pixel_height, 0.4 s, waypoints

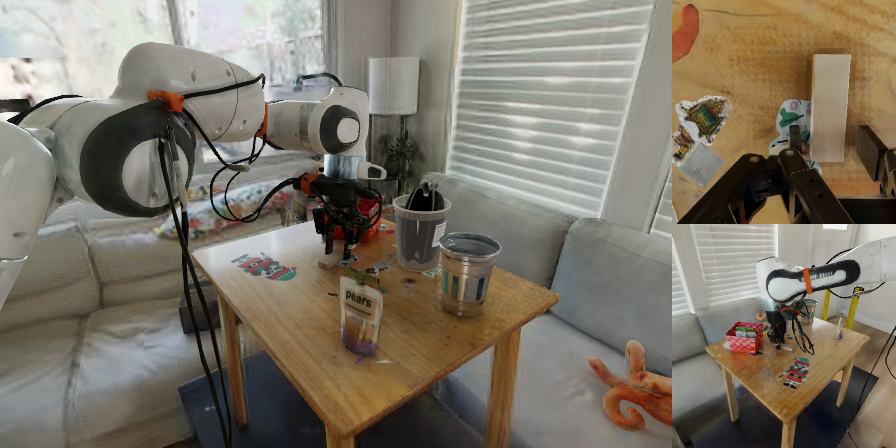R -4 386 783, -9 99 -13, -83 0 56, 45. Camera 402, -1 38 93, 100 2 0

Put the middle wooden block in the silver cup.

R339253013503500498487
